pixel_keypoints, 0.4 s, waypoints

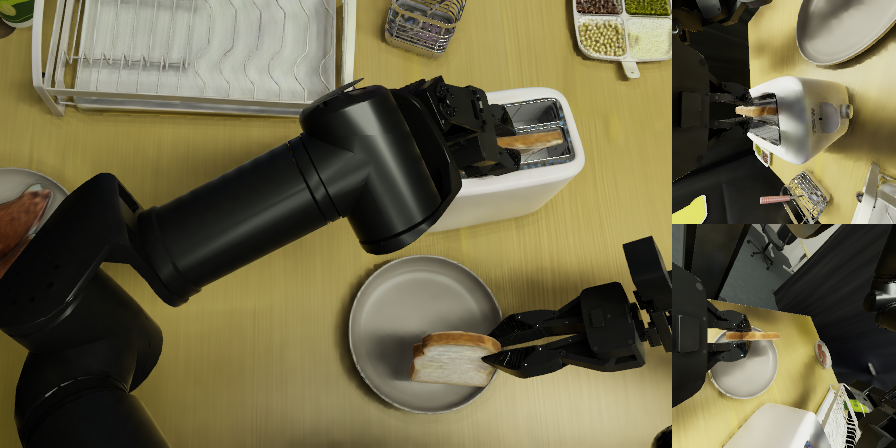R 183 150 799, -86 27 43, 4 -81 59, 12. L 212 -97 819, 59 0 81, -18 -98 12, 19. Camera 927, 7 -27 -96

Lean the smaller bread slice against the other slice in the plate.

R757659500655706502653674499 L631364499670362499675398500
